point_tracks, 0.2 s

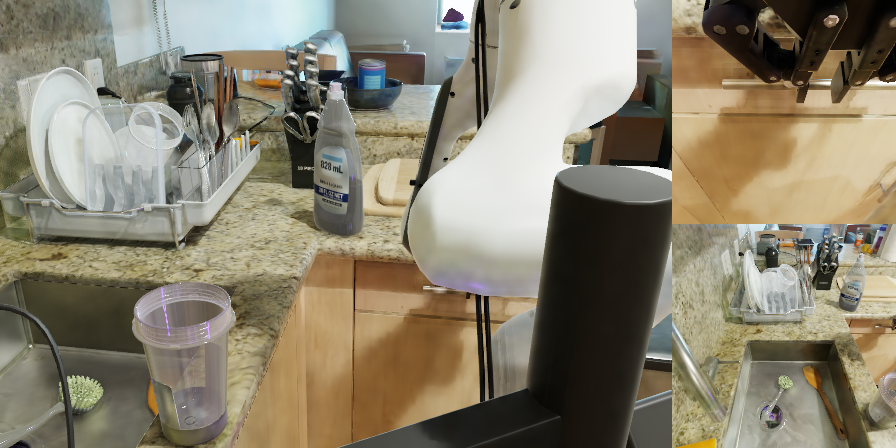R 254 122 1150, 7 66 74, 99 5 -14, 29. Camera 644, 0 -92 -39
0: (484.3, 249.4, 1.060)
1: (463.8, 290.9, 1.153)
2: (491.5, 292.6, 1.146)

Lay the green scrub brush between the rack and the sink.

0: (474.3, 211.9, 1.017)
1: (446.3, 266.3, 1.095)
2: (485.0, 266.6, 1.093)
